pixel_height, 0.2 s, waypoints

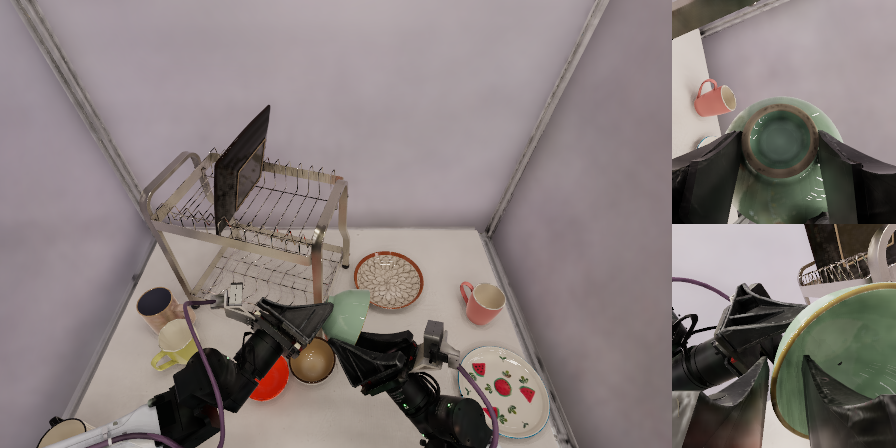R 6 523 244, -65 -51 57, 41 39 82, 22. L -34 526 297, 54 -9 84, 23 -94 -25, 53. Camera 877, 0 72 69, 100 0 0

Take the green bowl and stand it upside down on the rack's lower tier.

R343335359502502501512 L315306355501497498459
